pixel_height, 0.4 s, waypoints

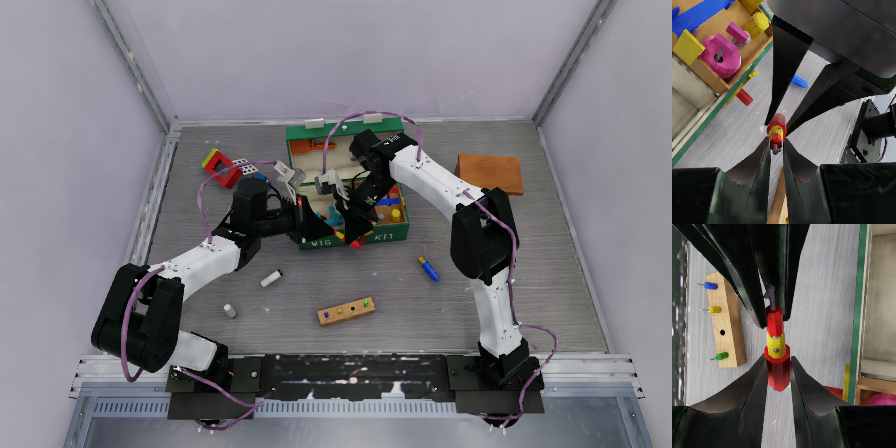R 7 824 442, -64 66 -38, -12 40 91, 16. L -38 796 446, 88 31 35, 47 -65 -60, 8. Camera 955, -2 87 50, 100 2 0

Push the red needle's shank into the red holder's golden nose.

R346236134500500503484 L329231155499500500492
